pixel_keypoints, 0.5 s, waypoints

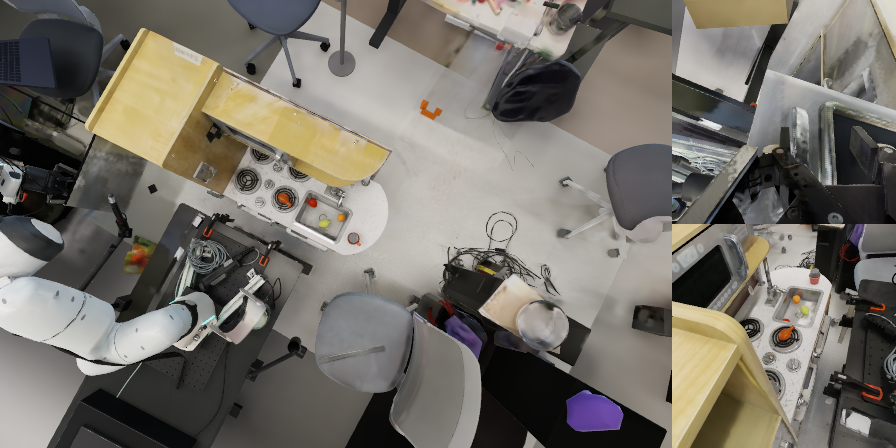R -899 -120 969, 47 18 86, 0 -98 21, 55. Camera 1275, 0 -8 -100

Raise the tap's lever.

R178420439228457444233421448
